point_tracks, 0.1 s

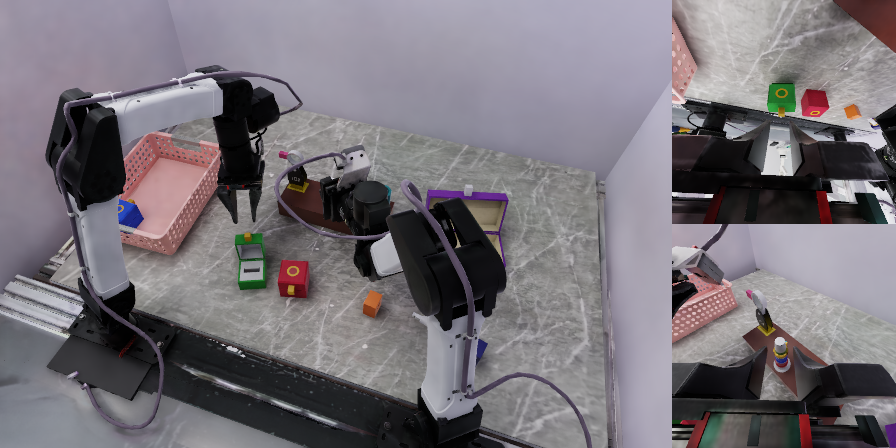R -8 -75 928, -40 -65 64, 91 -32 25, 42. L -179 -21 873, 3 76 65, 100 -5 2, 32. Camera 799, -1 -62 -78
0: (357.3, 225.8, 0.851)
1: (318.7, 192.7, 0.920)
2: (345.8, 184.0, 0.936)
10: (233.9, 161.7, 0.795)
11: (258.0, 212.9, 0.873)
12: (231.6, 214.3, 0.872)

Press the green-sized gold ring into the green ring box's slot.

0: (357.4, 226.4, 0.851)
1: (318.9, 193.7, 0.921)
2: (345.8, 185.1, 0.937)
10: (233.9, 161.7, 0.795)
11: (258.3, 212.9, 0.873)
12: (231.4, 214.3, 0.872)
